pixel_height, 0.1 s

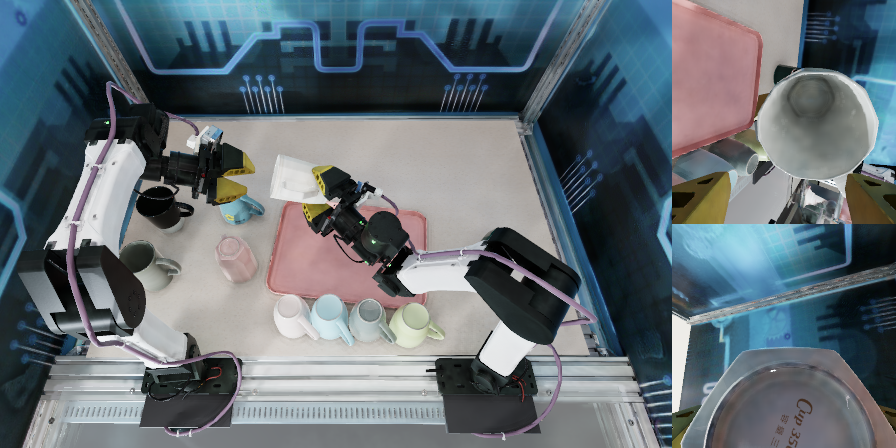R -52 597 432, -67 -18 72, -32 95 -6, 76. L -174 568 423, 89 43 11, 43 -90 8, 60. Camera 850, -1 87 50, 100 1 0

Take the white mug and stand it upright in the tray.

R315179283506501511477 L245175304508502497501
